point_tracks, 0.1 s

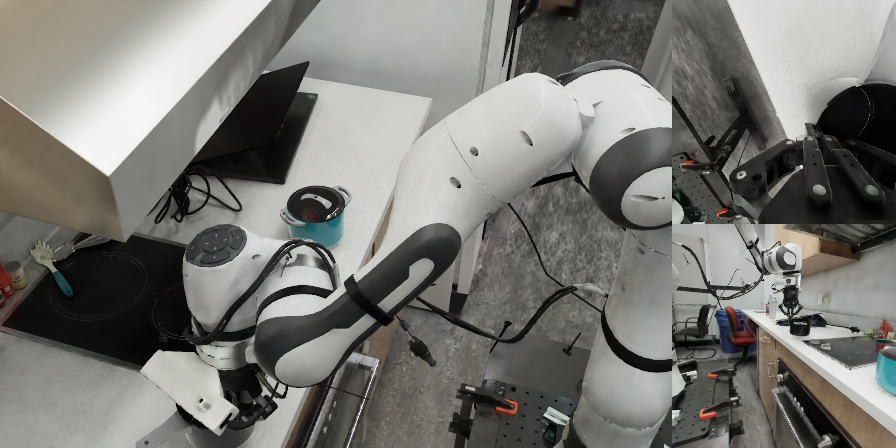R -134 277 1036, 0 74 67, -77 -43 47, 3. Camera 1176, 0 -75 -66
0: (234.6, 366.8, 0.955)
1: (248.0, 422.8, 1.030)
2: (236.4, 413.6, 1.041)

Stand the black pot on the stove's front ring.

0: (238.0, 358.3, 0.939)
1: (250.9, 415.6, 1.014)
2: (240.8, 407.8, 1.024)
